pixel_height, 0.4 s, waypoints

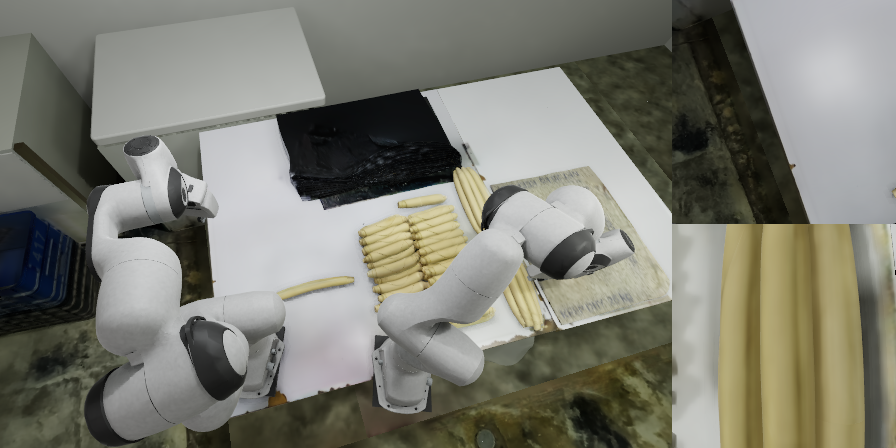R 680 1128 395, -42 90 -6, 89 43 13, 35. L -390 872 472, -3 100 -4, 99 3 -10, 78. Camera 1209, 2 89 46, 100 -2 0

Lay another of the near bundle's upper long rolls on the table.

R528282046500498500499
